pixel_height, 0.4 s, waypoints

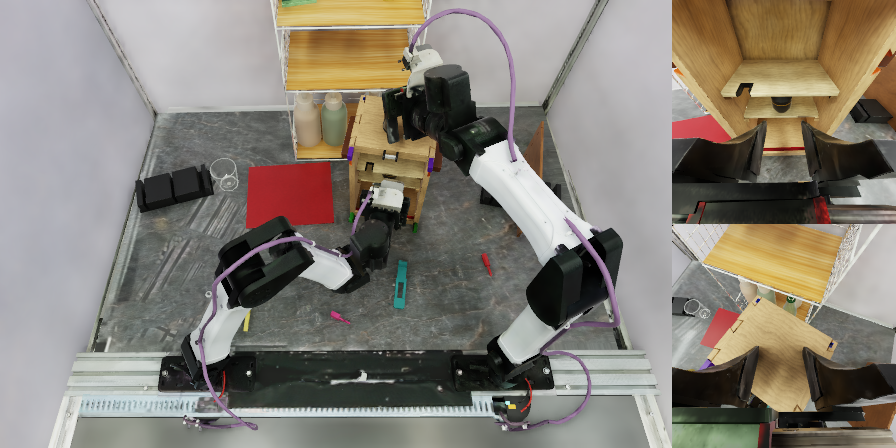R 117 666 629, -34 45 83, 92 0 38, 69. L 95 825 557, 22 -6 97, 98 -1 -22, 52. Camera 955, -2 87 50, 100 3 0

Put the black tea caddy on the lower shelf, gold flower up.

R402122277495499498501 L384198134497498502501
